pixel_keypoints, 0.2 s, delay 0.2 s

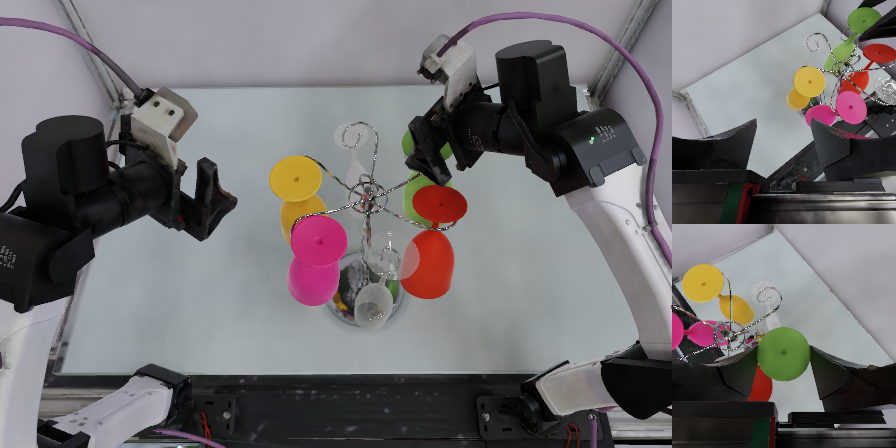R 127 -114 735, -63 -21 75, 63 -70 33, 74. L -168 -52 674, 54 -40 74, 81 49 -32, 84. Camera 941, -3 -51 -86

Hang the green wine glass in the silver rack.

R655371514572377523595341504 L291495500400469499339411501
